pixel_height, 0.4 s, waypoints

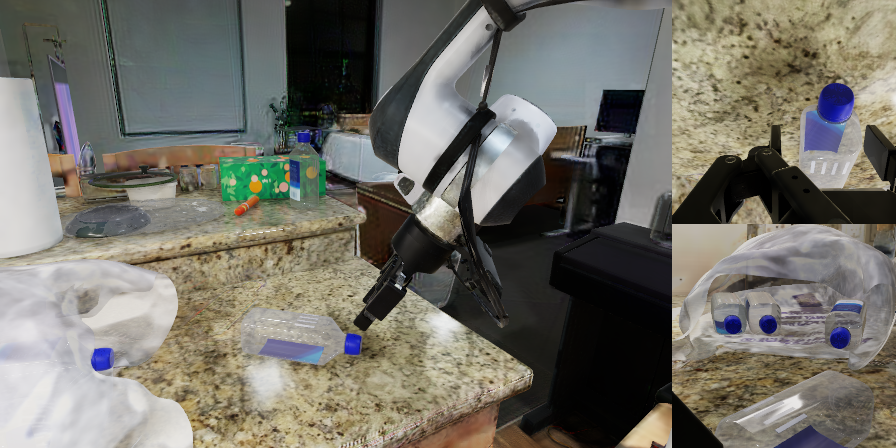R 51 312 536, -51 85 16, -28 1 -96, 60. Camera 391, 0 31 95, 100 -2 0

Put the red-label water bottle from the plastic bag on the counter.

R374311089498499502499
